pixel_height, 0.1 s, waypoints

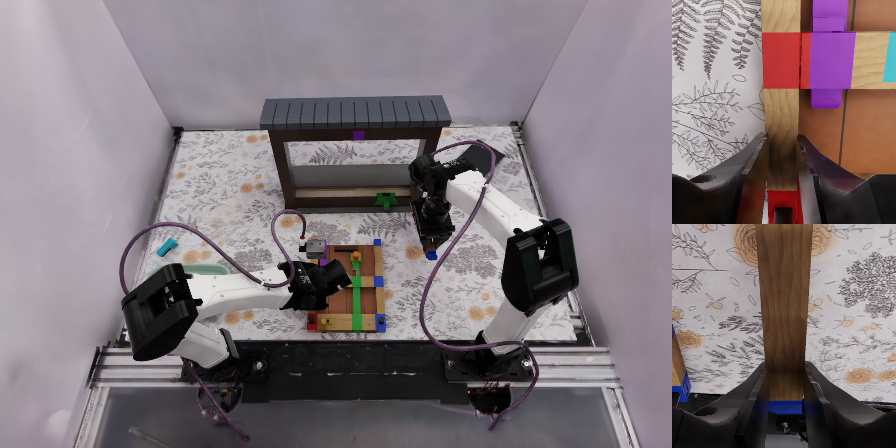R 210 844 447, 0 100 7, 99 -1 11, 22. L -81 916 337, -2 87 49, 100 2 -1, 20. Camera 949, -2 86 51, 100 2 0

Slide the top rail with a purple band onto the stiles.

R405241092502442508478 L309302023496500504480
